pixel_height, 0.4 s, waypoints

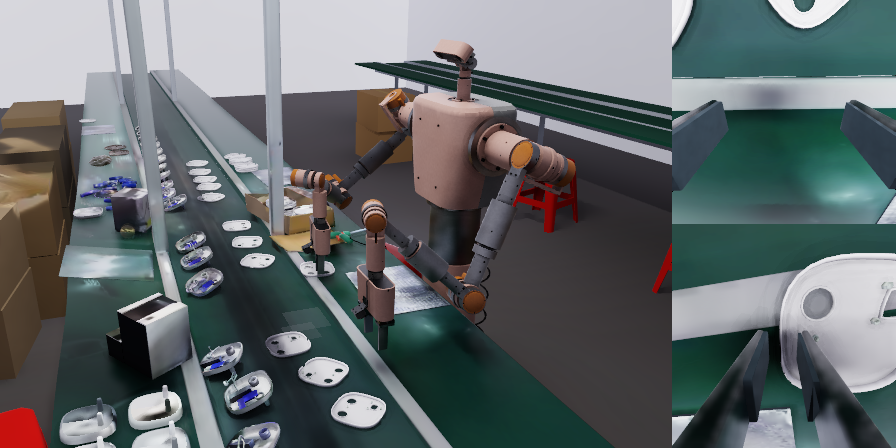R -51 813 1815, 0 100 0, -19 0 98, 19. L 95 766 1316, 2 100 0, -33 1 94, 78. Camera 843, 0 34 94, 100 0 0

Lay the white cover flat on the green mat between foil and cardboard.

R321272018500500500501 L376336076500500500500
